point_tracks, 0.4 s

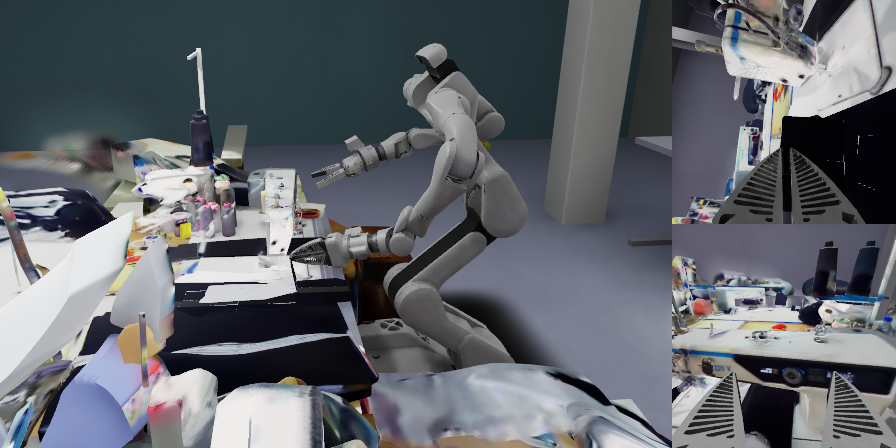R -71 -161 2220, -92 39 -4, -18 -34 92, 119. L -122 97 1833, -94 16 31, 28 88 39, 8. Base. Camera 847, 0 -94 -34
0: (346.8, 167.3, 2.224)
1: (319.7, 185.4, 2.156)
2: (313.9, 175.2, 2.284)
10: (332.8, 250.1, 1.797)
11: (297.1, 259.9, 1.839)
12: (294.3, 252.1, 1.828)
base: (0.000, 0.000, 0.000)

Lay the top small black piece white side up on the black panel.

10: (341.9, 256.5, 1.807)
11: (306.4, 266.5, 1.850)
12: (304.2, 261.0, 1.842)
